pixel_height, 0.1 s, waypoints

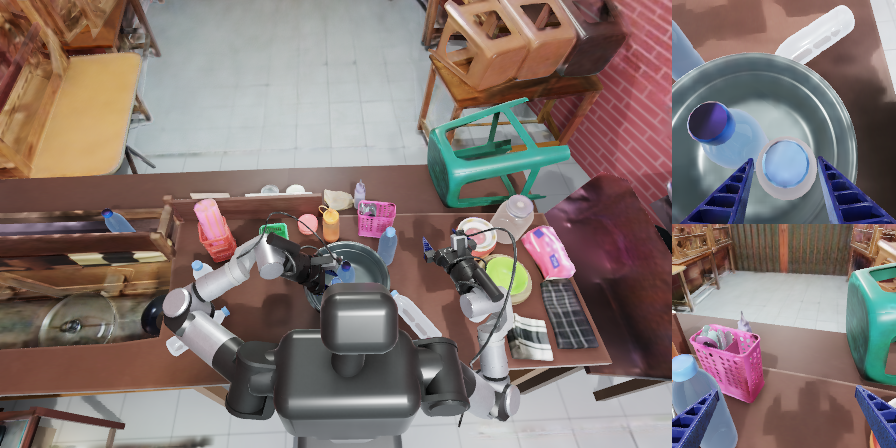R 322 1064 608, -27 24 93, 96 0 28, 103. L -22 1115 464, 69 72 1, 2 0 -100, 51. Camera 1339, -2 85 52, 100 2 0

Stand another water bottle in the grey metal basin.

L332280244501500499501
